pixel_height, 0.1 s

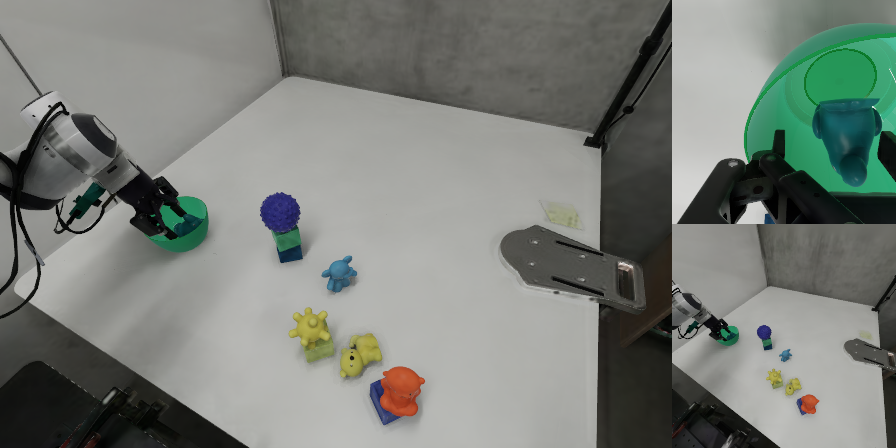R -408 588 564, 35 94 0, 2 0 100, 70. Camera 661, -4 73 68, 100 5 0

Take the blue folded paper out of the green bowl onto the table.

R180224065502499501501
